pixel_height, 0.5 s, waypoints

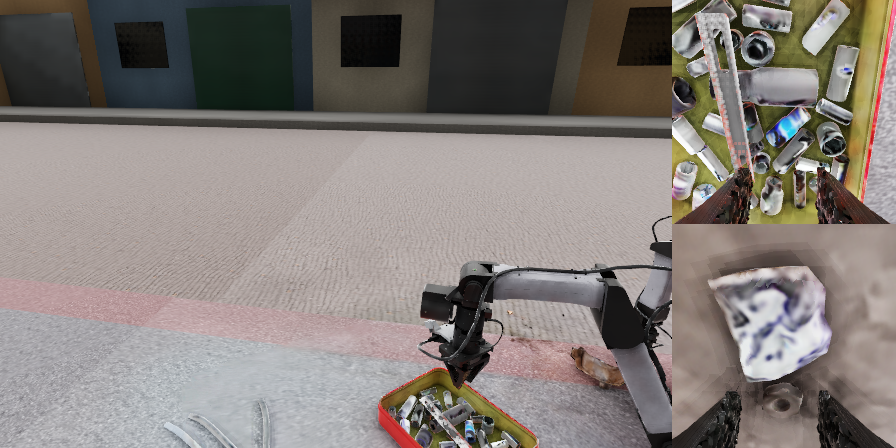R 983 936 1068, 0 100 0, -15 0 99, 39. L 279 626 703, 1 100 -1, 86 0 50, 34. Camera 1063, 0 35 94, 100 0 0

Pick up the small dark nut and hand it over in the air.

R630378120500500499461 L462381436500500500501
